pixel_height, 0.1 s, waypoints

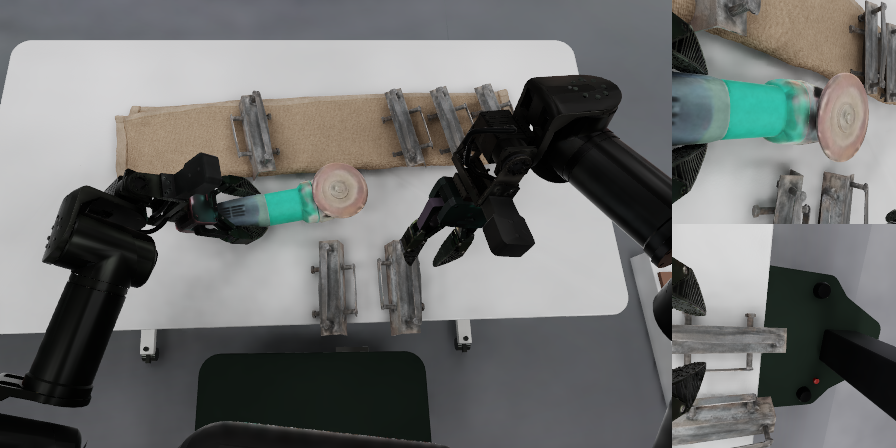R 178 766 187, -25 87 -42, -96 -29 -4, 44. L -98 836 292, 70 69 16, 22 0 -98, 59. Camera 858, 4 95 31, 100 -4 0

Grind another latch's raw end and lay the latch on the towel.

R413276058500499501501 L263213022500501500459
